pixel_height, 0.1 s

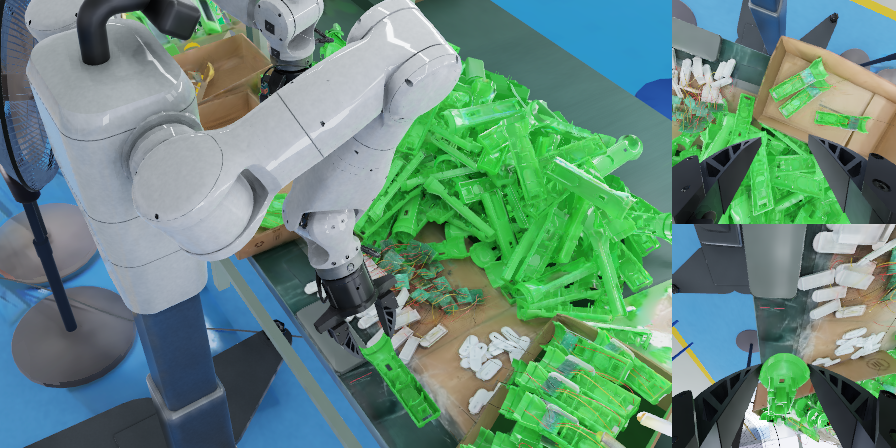R 64 1016 721, 34 90 -28, 81 -13 57, 53. L -78 919 1144, -1 100 0, -78 -1 63, 68. Camera 1141, 0 71 70, 100 0 0

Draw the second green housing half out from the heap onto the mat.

R376351110500500500459 L295132221500500500502
